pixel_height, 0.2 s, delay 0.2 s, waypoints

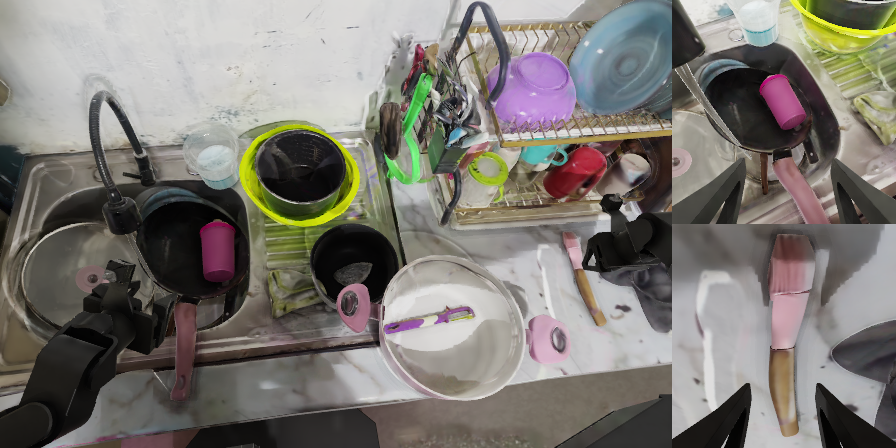R 567 757 306, 0 100 3, 100 0 9, 44. L -243 669 202, 22 65 73, 96 1 -29, 60. Camera 823, 6 89 45, 100 -7 0

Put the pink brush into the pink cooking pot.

R589269041500499500501 L154293154499501500501
